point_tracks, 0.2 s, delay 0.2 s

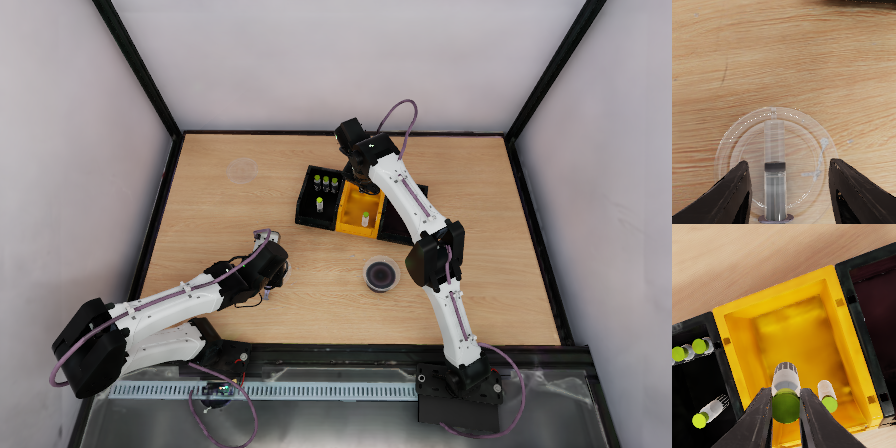R 78 -117 990, 9 9 99, 86 50 -12, 15. L -167 101 963, 11 -15 98, 99 12 -9, 39. Camera 968, 0 -49 -87
0: (364.8, 169.8, 0.871)
1: (359.6, 177.2, 0.992)
2: (370.9, 183.5, 0.988)
10: (257.4, 275.8, 0.845)
11: (283.2, 264.0, 0.960)
12: (261.1, 261.0, 0.966)

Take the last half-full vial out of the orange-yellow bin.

0: (355.1, 192.6, 0.843)
1: (359.3, 203.7, 0.961)
2: (364.9, 208.5, 0.955)
10: (259.2, 277.2, 0.848)
11: (291.4, 265.1, 0.954)
12: (270.6, 257.9, 0.967)
